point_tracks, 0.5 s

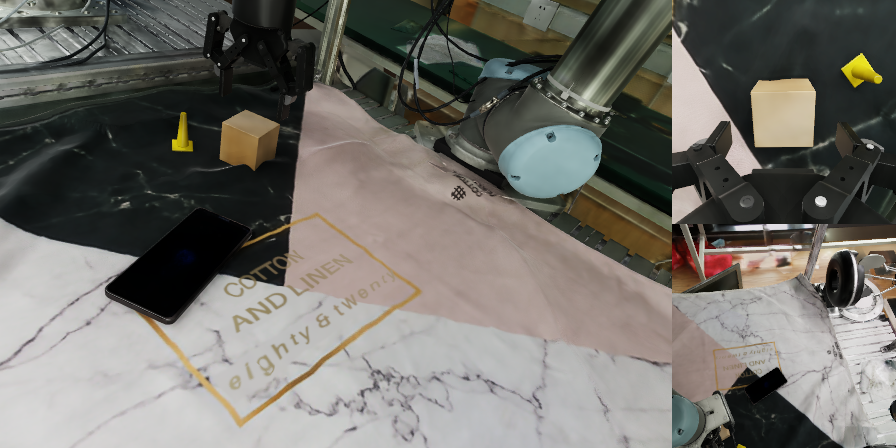R -113 -160 634, -21 77 60, -88 -41 22, 87. Camera 370, 22 -77 -60
0: (263.4, 14.4, 0.562)
1: (287.2, 120.7, 0.622)
2: (220.4, 92.5, 0.646)

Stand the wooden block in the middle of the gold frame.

0: (260.3, 42.6, 0.583)
1: (283.6, 142.7, 0.643)
2: (219.1, 114.6, 0.667)
